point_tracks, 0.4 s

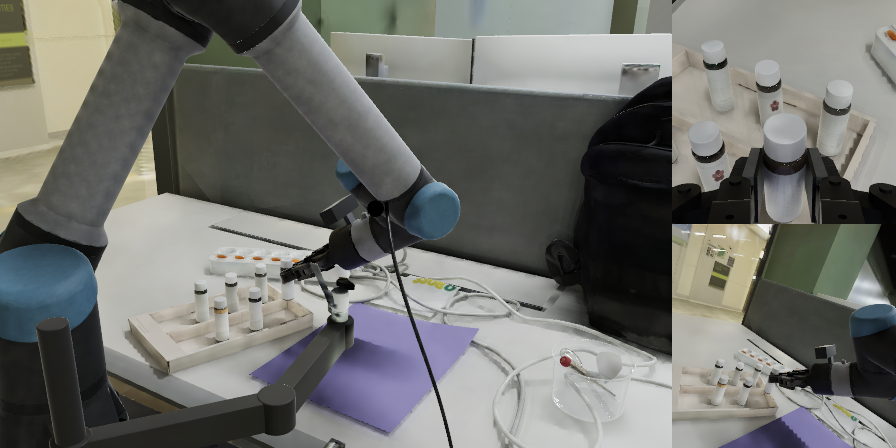R -75 85 1157, -78 37 51, 41 -30 86, 22. Camera 566, 0 -94 -33
0: (347.1, 248.2, 1.097)
1: (289.0, 275.7, 1.140)
2: (299.8, 267.2, 1.175)

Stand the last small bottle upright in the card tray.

0: (343.1, 249.9, 1.098)
1: (287.5, 273.7, 1.150)
2: (292.8, 269.7, 1.167)
